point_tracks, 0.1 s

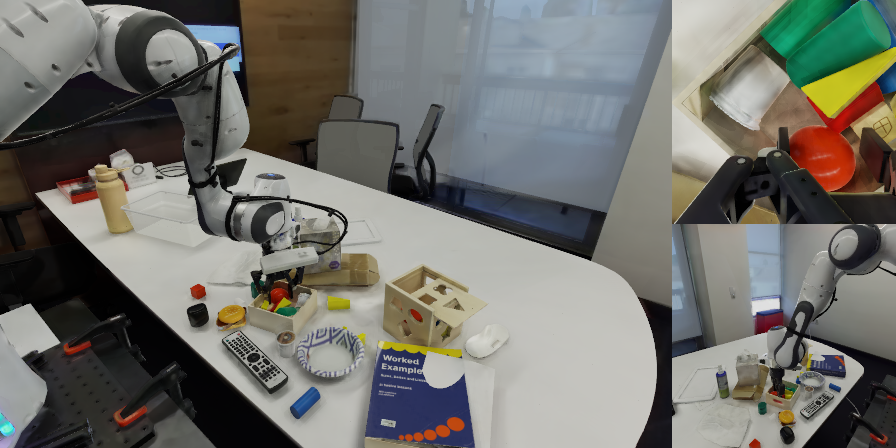R -150 198 1014, 0 90 43, -91 18 -36, 55. Camera 659, -1 -90 -43
0: (277.1, 259.3, 0.962)
1: (293.6, 294.1, 1.028)
2: (266.6, 301.1, 1.001)

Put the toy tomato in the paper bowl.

0: (277.4, 258.7, 0.963)
1: (293.8, 293.6, 1.029)
2: (267.1, 300.5, 1.002)
